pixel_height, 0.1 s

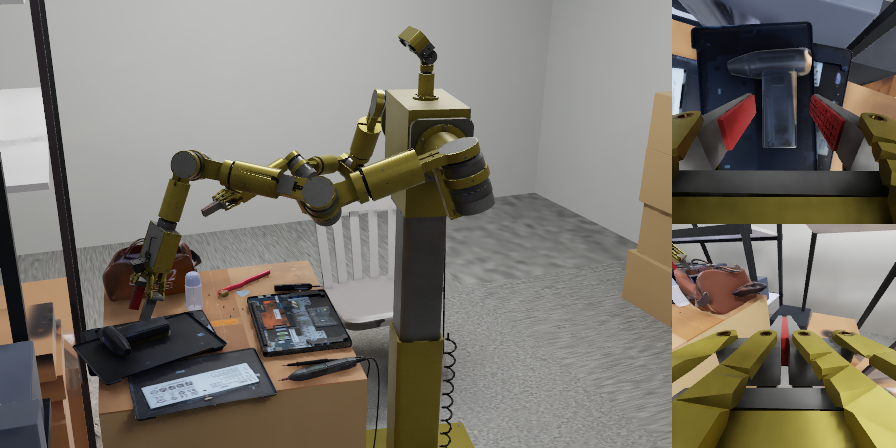R -396 757 2187, -73 31 -61, -65 0 76, 0. L -441 766 1525, -32 92 -22, -55 1 83, 60. Base. Head 0 43. Camera 852, 0 34 94, 100 0 0

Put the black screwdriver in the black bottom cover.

R207211095500500500500 L155297110501504498502 B500500500 E500500
